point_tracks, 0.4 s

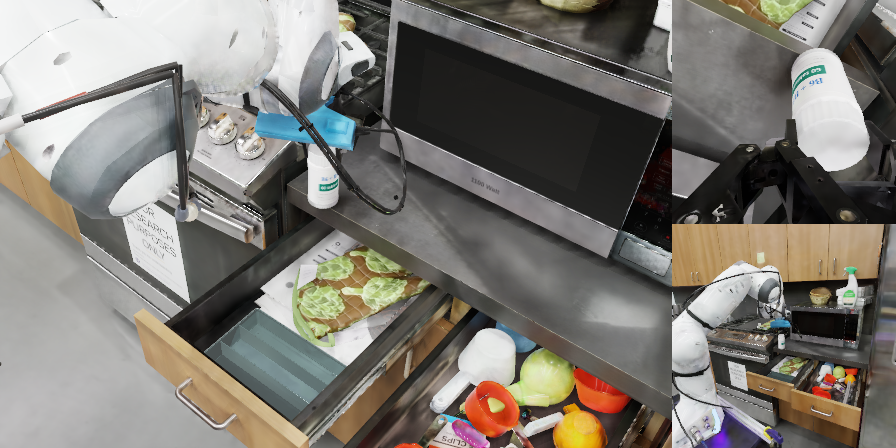R -20 -116 1107, 7 52 85, -97 -18 19, 51. Camera 746, 2 -75 -66
0: (316.8, 102.9, 1.005)
1: (344.8, 155.9, 1.100)
2: (302.7, 149.0, 1.113)

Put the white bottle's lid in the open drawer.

0: (316.5, 76.9, 0.975)
1: (333.3, 131.7, 1.074)
2: (313.9, 128.7, 1.080)
